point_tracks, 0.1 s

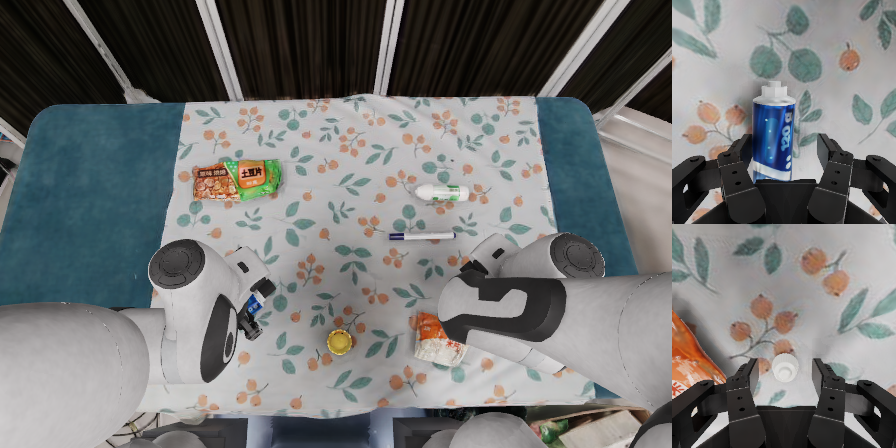R 290 153 822, -3 34 94, 78 -58 24, 48. L -182 178 809, 4 40 92, 67 67 -32, 58. Camera 853, 0 -35 -94
0: (507.5, 289.7, 0.710)
1: (470.0, 312.2, 0.814)
2: (494.0, 290.7, 0.830)
10: (225.4, 301.4, 0.699)
11: (254.9, 330.4, 0.797)
12: (231.3, 300.8, 0.822)

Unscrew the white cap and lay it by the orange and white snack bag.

0: (521.2, 283.5, 0.654)
1: (480.9, 309.6, 0.758)
2: (506.1, 286.1, 0.774)
10: (214.4, 293.7, 0.643)
11: (244.7, 323.7, 0.744)
12: (220.2, 290.7, 0.766)
